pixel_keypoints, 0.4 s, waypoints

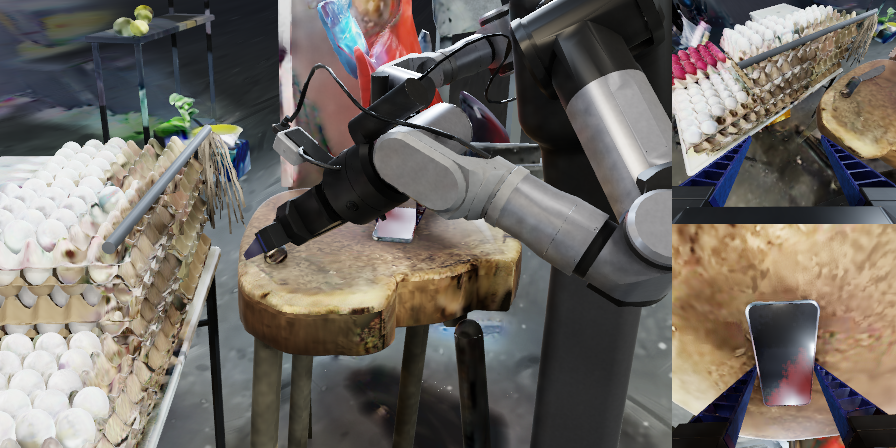R 127 -9 1540, 0 93 38, -98 -7 19, 82. L -81 23 1001, -65 35 68, 61 -29 73, 103. Camera 586, 0 -93 -38

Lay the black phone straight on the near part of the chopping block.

R566391492578476495550473490
